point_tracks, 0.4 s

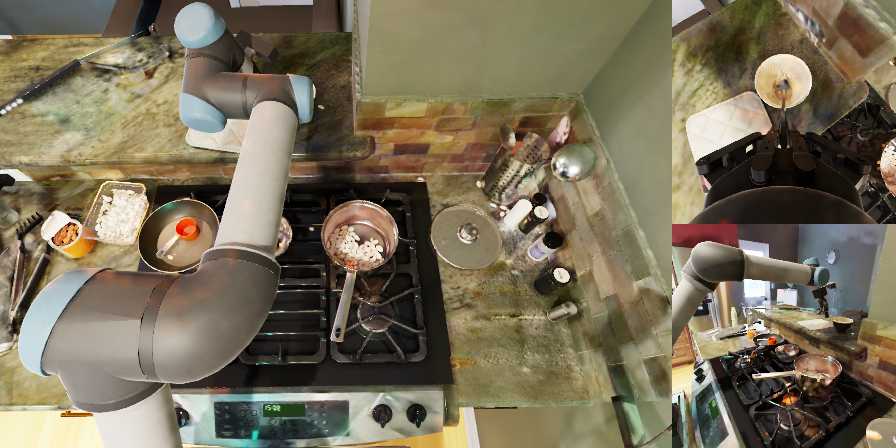R -164 -282 872, 22 15 97, 82 51 -26, 10. Camera 915, 0 -46 -89
0: (244.7, 79.9, 0.756)
1: (262.9, 103.8, 0.876)
2: (272.4, 109.1, 0.868)

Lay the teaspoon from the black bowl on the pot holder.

0: (222.9, 83.1, 0.713)
1: (252.4, 98.7, 0.829)
2: (259.1, 102.4, 0.824)
